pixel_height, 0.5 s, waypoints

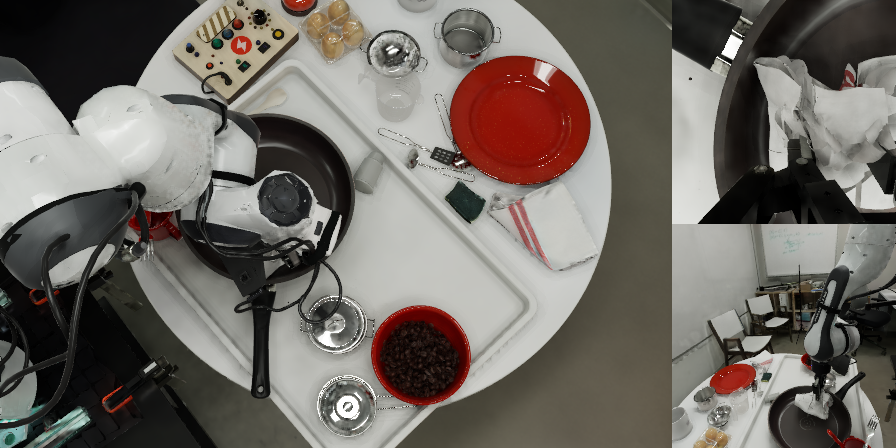R -99 1317 386, -10 98 14, -49 -17 85, 34. Camera 1409, 0 96 30, 100 0 0

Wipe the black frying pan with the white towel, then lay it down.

R280239070501485499466
